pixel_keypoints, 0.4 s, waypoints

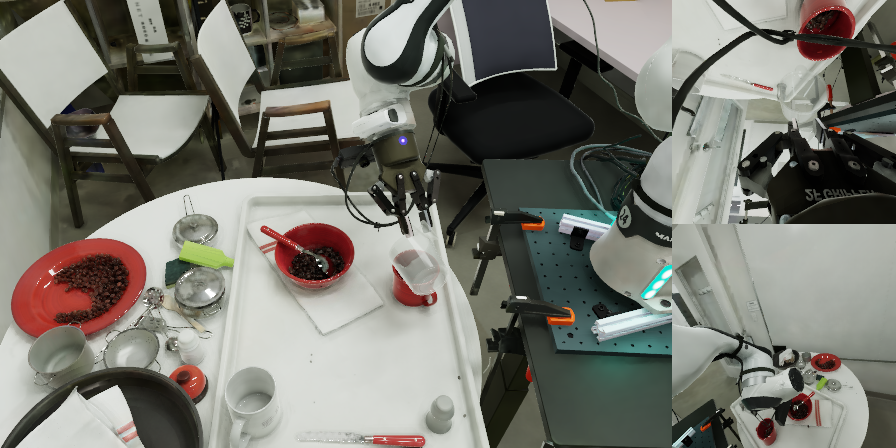R 138 7 893, 26 96 -5, 93 -24 28, 27. Camera 875, 0 -70 -71

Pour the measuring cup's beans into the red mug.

R558425411560532469571527462
